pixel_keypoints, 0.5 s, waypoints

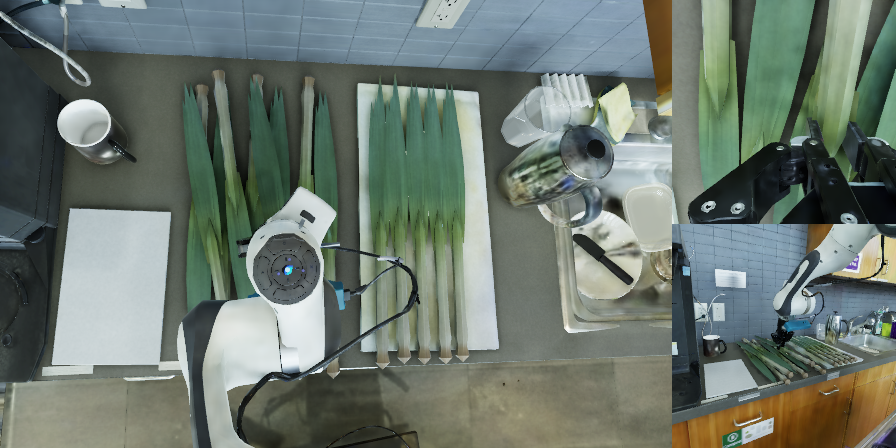R -100 24 806, -15 -7 99, -98 15 -13, 23. Camera 998, 14 -18 -97

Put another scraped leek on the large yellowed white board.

R586524509569513506558513509
